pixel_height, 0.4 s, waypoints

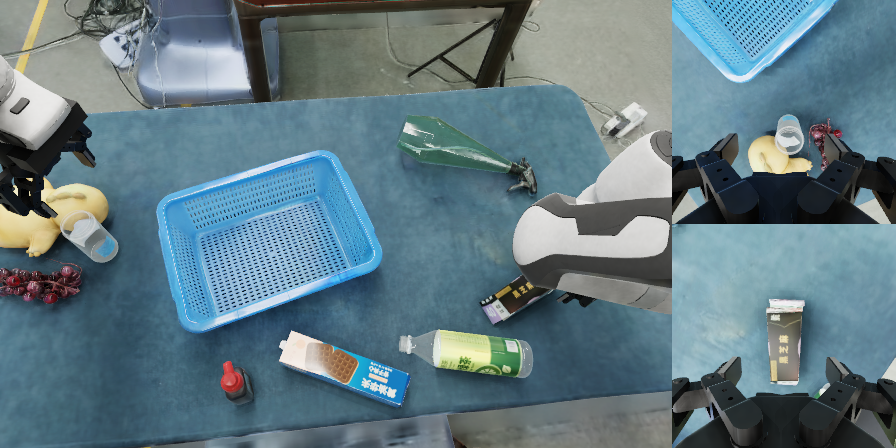R 345 661 258, 0 100 0, 51 0 -86, 85. L -383 529 340, 0 100 0, -34 0 -94, 85. Camera 766, 1 88 47, 100 -1 0

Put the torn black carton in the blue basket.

R525287028500499501501
